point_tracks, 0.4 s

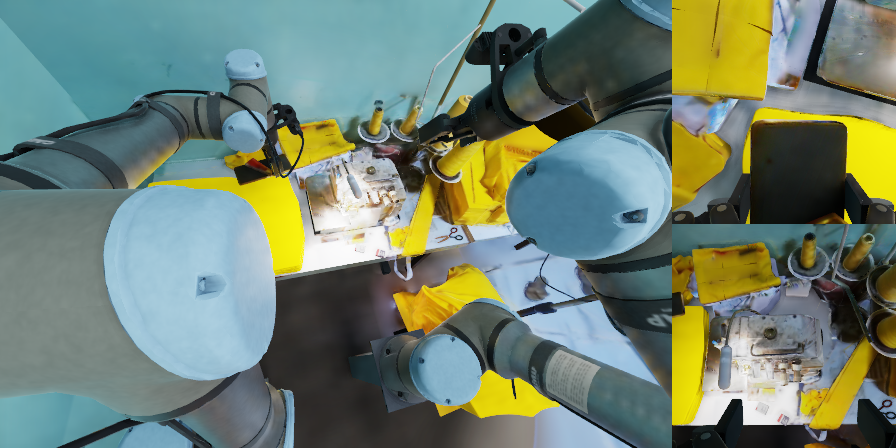R 204 -156 473, -19 4 98, 97 -13 19, 88. L -193 -179 748, -3 42 91, 48 80 -36, 70. Camera 740, 10 -49 -86
0: (490.4, 115.1, 0.356)
1: (415.4, 146.3, 0.463)
2: (464.2, 142.5, 0.484)
10: (264.3, 137.4, 0.640)
11: (279.4, 176.9, 0.732)
12: (268.1, 156.1, 0.764)

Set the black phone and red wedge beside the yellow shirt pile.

10: (256.1, 143.9, 0.631)
11: (270.9, 180.8, 0.727)
12: (262.8, 164.0, 0.753)
